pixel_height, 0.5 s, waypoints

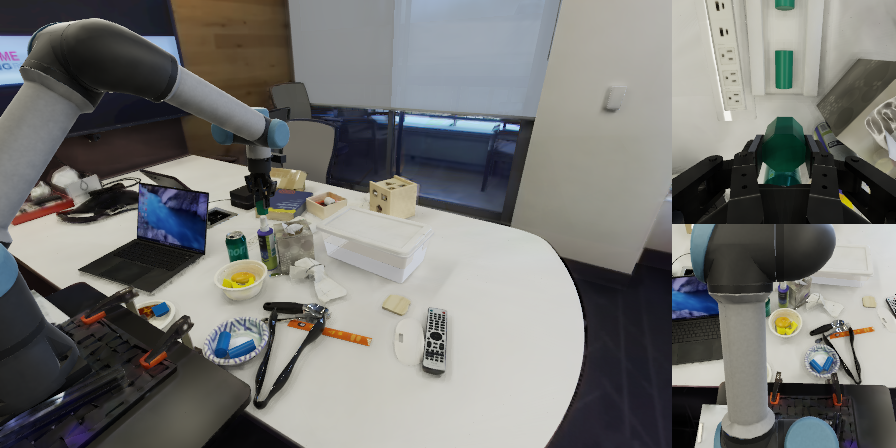R -269 452 1065, -6 99 -9, 81 0 -59, 35. Camera 641, -2 45 89, 100 4 0

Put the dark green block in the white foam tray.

R287214099500500500465
